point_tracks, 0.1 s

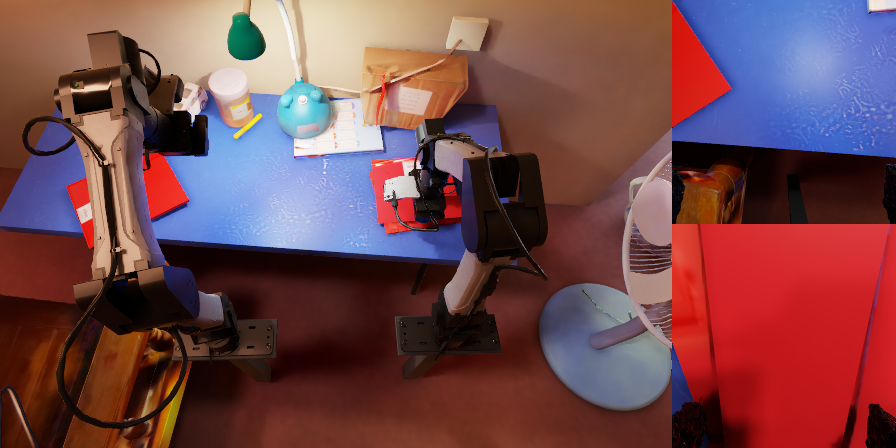R 205 -44 988, 1 38 92, -6 -92 38, 76. L -277 -139 727, 2 4 100, 100 -2 -2, 94. Camera 884, 0 -47 -88
0: (431.7, 181.8, 0.877)
1: (424.4, 224.3, 0.970)
2: (419.0, 187.9, 1.006)
10: (146.4, 126.2, 0.607)
11: (211.0, 144.4, 0.726)
12: (146.7, 146.0, 0.728)

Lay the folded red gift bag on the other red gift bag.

0: (433.9, 183.8, 0.861)
1: (427.2, 234.8, 0.936)
2: (418.8, 195.2, 0.992)
10: (146.4, 126.2, 0.607)
11: (211.1, 144.4, 0.726)
12: (146.8, 146.0, 0.728)
